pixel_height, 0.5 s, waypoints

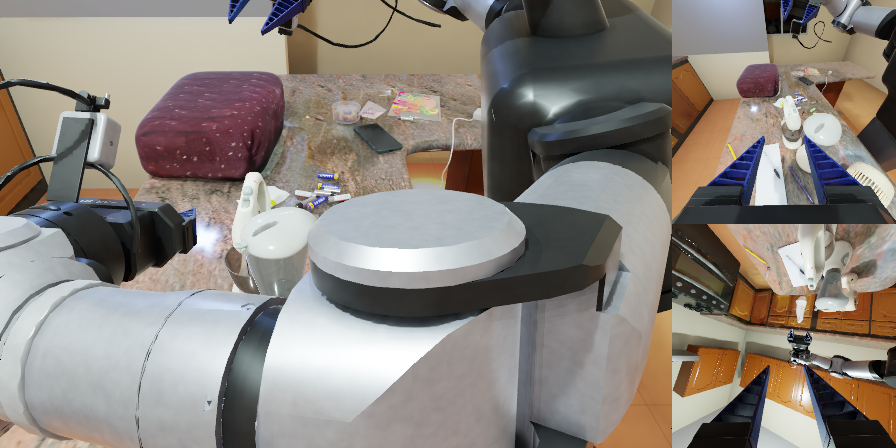R -124 172 725, -39 50 -77, 92 22 -32, 50. L -188 297 436, 11 31 94, 99 0 -12, 60. Camera 588, 0 59 81, 100 0 0

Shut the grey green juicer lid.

done
